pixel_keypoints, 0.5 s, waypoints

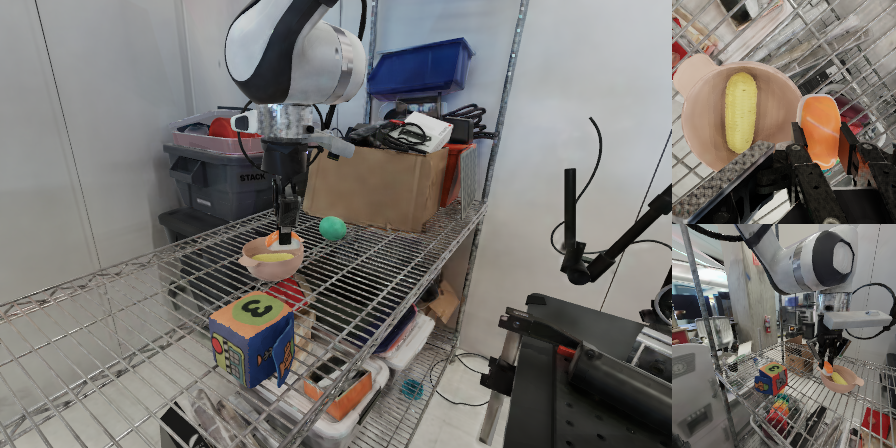R -93 18 589, -6 94 35, 27 35 -90, 28. Camera 345, 4 -93 -37

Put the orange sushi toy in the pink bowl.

R427412547430504527429511570
